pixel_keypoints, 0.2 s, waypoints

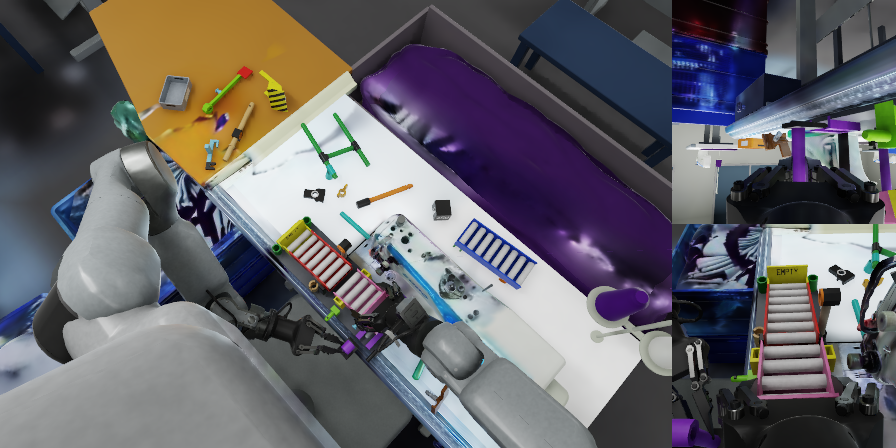R 64 167 1002, -44 -14 89, 70 -67 24, 80. L 18 286 1012, 92 35 17, 28 -90 34, 15. Camera 1086, 0 -34 -94

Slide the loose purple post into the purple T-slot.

R557635500519623505537596495 L462671509512685505510698510
